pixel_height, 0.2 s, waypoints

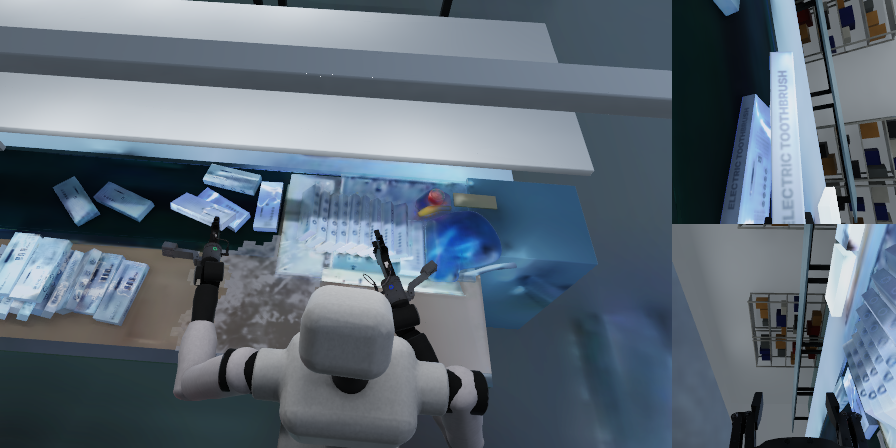R 143 1086 639, -27 0 96, -1 100 0, 60. L -399 1223 780, -11 36 93, 15 -92 37, 29. Camera 1341, 1 84 54, 100 -2 0

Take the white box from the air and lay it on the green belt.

R376240254500500500501 L202220107494495504471
